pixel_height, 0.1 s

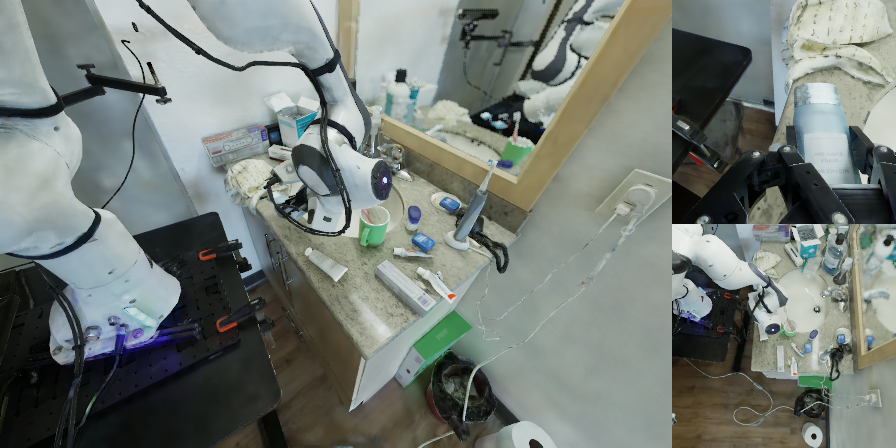R -132 452 542, -63 58 51, 64 1 77, 48. Camera 518, 1 70 72, 100 -1 0

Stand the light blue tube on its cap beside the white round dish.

R297190099493493477460
